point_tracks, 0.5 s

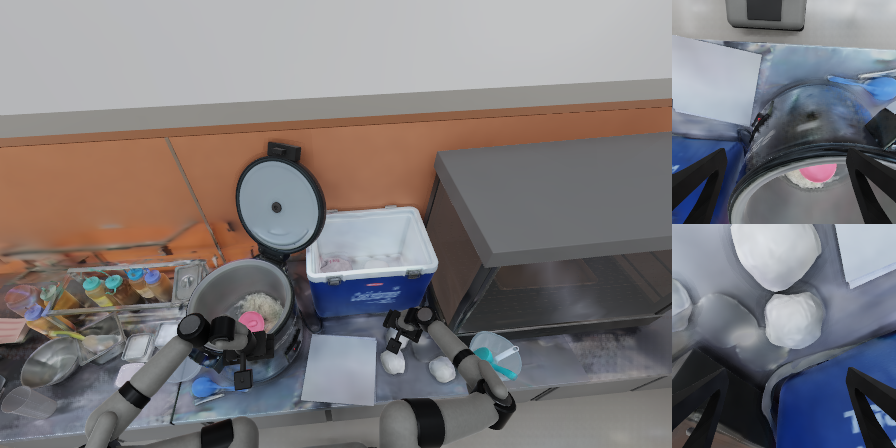R 251 407 1184, 10 57 82, -87 -35 35, 89. L -232 382 891, 8 68 73, -99 15 -4, 89. Camera 1305, -2 -68 -73
0: (404.5, 320.9, 1.087)
1: (415.6, 337.7, 1.165)
2: (388.7, 324.1, 1.204)
10: (242.6, 340.2, 0.803)
11: (235.8, 360.5, 0.889)
12: (273.9, 354.1, 0.893)

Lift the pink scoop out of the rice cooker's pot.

0: (404.5, 320.8, 1.087)
1: (415.6, 337.7, 1.165)
2: (388.6, 324.0, 1.204)
10: (240.9, 327.2, 0.816)
11: (240.4, 354.3, 0.893)
12: (275.1, 334.9, 0.912)
